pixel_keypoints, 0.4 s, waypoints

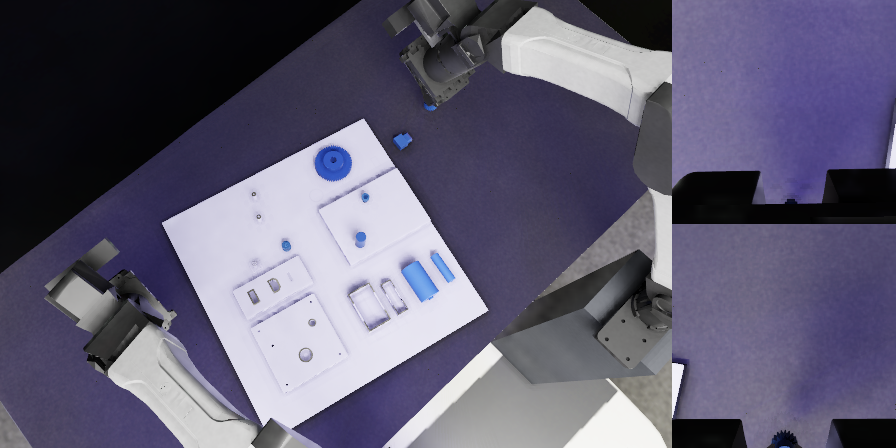R 161 -208 932, -25 -2 97, 76 -62 18, 12. L -275 150 842, -31 -5 95, 74 -64 21, 7. Camera 880, 0 -30 -95

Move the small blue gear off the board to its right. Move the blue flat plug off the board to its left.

R626305533585328527593317525 L321677514327639512316652514
